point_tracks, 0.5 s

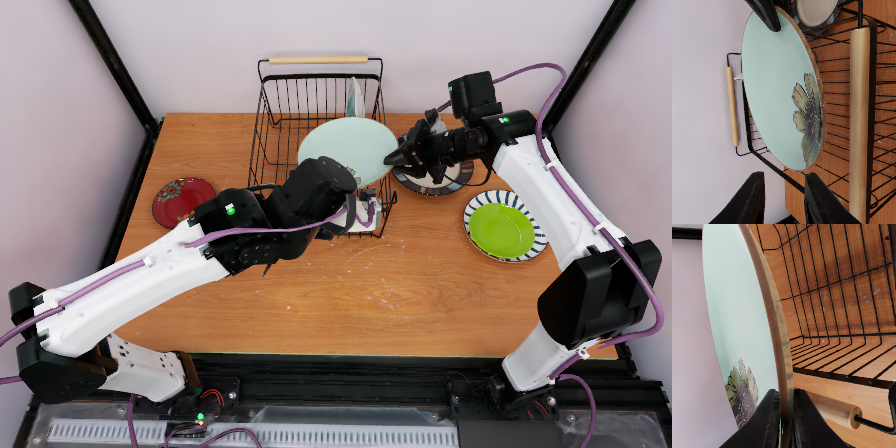R 104 -117 759, -71 8 70, 59 61 53, 6. L -13 -61 651, 25 -40 88, -2 91 42, 20. Camera 851, -1 -52 -85
0: (449.5, 147.7, 0.675)
1: (388.0, 156.8, 0.752)
2: (395.1, 166.2, 0.766)
10: (304.3, 214.6, 0.545)
11: (327.7, 197.8, 0.660)
12: (328.1, 174.6, 0.643)

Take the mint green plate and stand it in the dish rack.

0: (449.4, 148.4, 0.676)
1: (388.8, 159.3, 0.755)
2: (394.3, 166.7, 0.765)
10: (304.4, 214.5, 0.545)
11: (327.7, 197.9, 0.660)
12: (328.1, 174.6, 0.643)
